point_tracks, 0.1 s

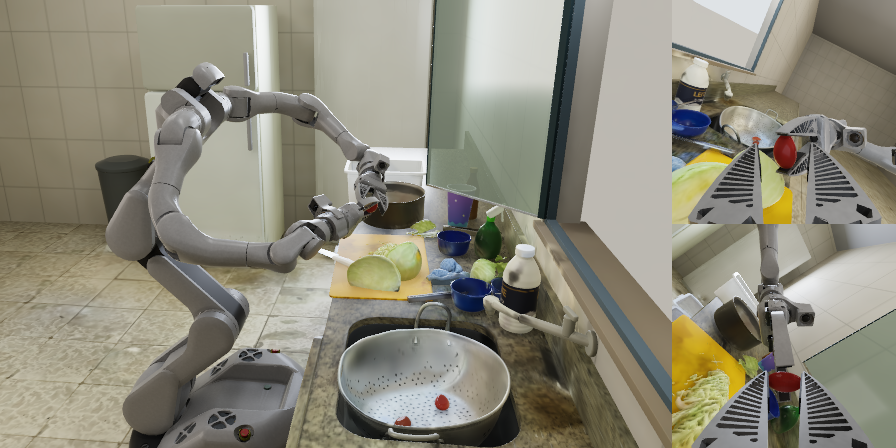R 102 -50 1743, 55 -27 79, 45 -70 -55, 41. L 107 -54 1755, -3 47 -88, -89 -42 -19, 67. Camera 920, 0 -94 -34
0: (348.9, 217.4, 1.648)
1: (365.8, 214.4, 1.760)
2: (375.8, 199.4, 1.726)
10: (371.3, 188.8, 1.861)
11: (359.4, 199.5, 1.747)
12: (384.9, 211.8, 1.763)

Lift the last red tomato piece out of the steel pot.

0: (346.1, 222.3, 1.625)
1: (363.4, 218.9, 1.736)
2: (373.6, 203.7, 1.702)
10: (371.4, 186.5, 1.879)
11: (359.3, 196.8, 1.764)
12: (385.0, 209.2, 1.781)
